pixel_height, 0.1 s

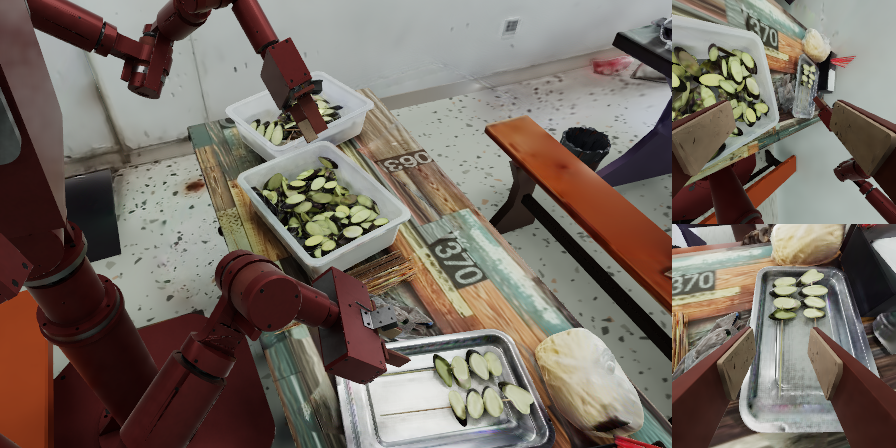R 84 633 378, 69 72 10, 15 0 -99, 41. L -42 484 720, 48 69 -54, 24 -70 -68, 73. Camera 751, 0 71 71, 100 1 0

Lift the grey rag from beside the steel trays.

R394347115500500501501 L312134257503514483501
